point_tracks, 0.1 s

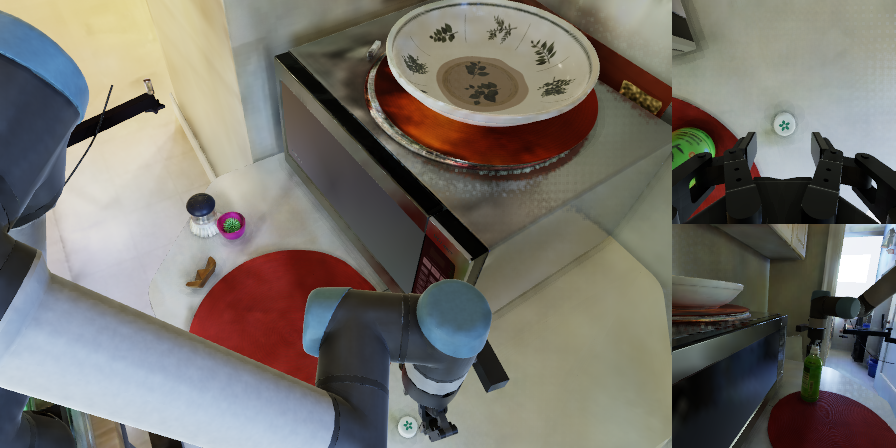R 123 270 741, 0 62 79, 31 75 -59, 50. Camera 850, 0 -61 -79
0: (431.3, 375.8, 0.647)
1: (409.7, 384.6, 0.762)
2: (429.1, 429.9, 0.721)

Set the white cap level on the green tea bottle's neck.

0: (426.1, 383.3, 0.659)
1: (405.8, 390.7, 0.774)
2: (424.2, 435.8, 0.733)
